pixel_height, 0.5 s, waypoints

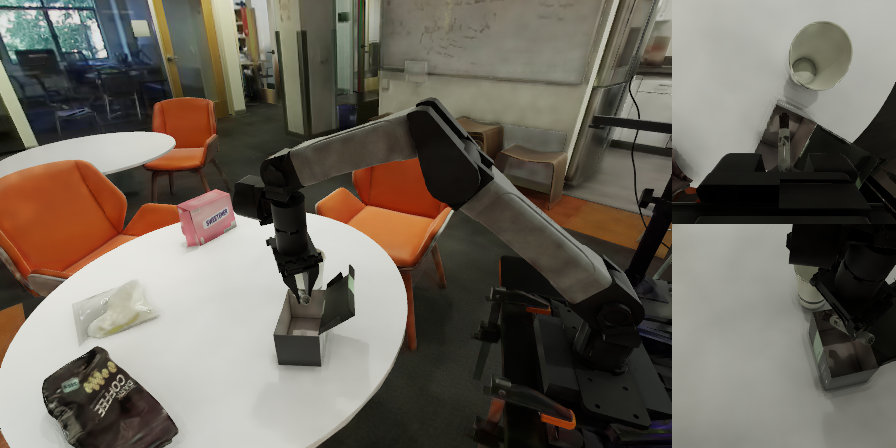R -74 437 508, -1 99 14, 94 -3 34, 15. Camera 573, -1 49 87, 100 3 0

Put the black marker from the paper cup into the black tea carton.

R304318081498497491494
